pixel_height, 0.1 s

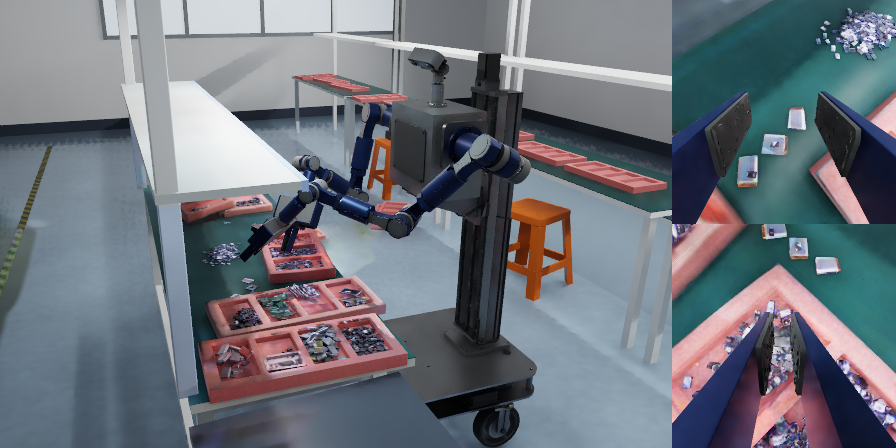R -165 770 1877, -28 83 -48, -86 0 50, 12. L -273 744 1769, -62 73 29, 42 -1 91, 50. Camera 857, 0 34 94, 100 0 0

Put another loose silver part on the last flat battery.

R282249087499500501488 L251253118499503499501
